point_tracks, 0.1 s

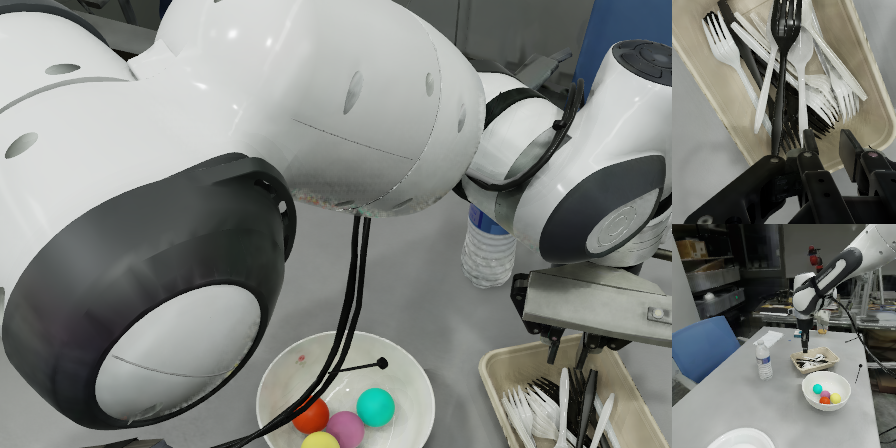R 228 126 895, -2 71 71, -97 -18 16, 24. Camera 835, 0 -71 -71
0: (593.6, 270.5, 0.810)
1: (589.7, 356.8, 0.892)
2: (545.0, 347.8, 0.899)

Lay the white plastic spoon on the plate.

0: (599.9, 285.6, 0.844)
1: (596.5, 366.6, 0.926)
2: (553.8, 359.7, 0.932)
